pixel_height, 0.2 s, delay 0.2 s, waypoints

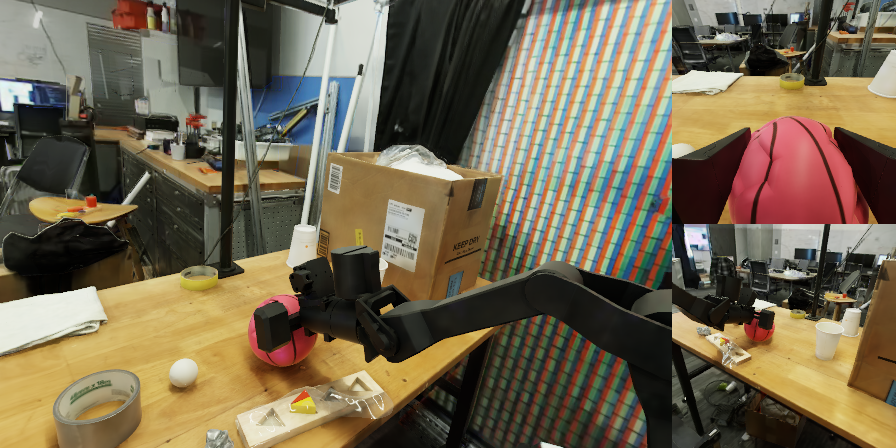R -60 320 544, -70 30 65, 68 1 74, 76. Camera 412, 3 29 96, 99 -11 0

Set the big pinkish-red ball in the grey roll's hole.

R282311083499501498472
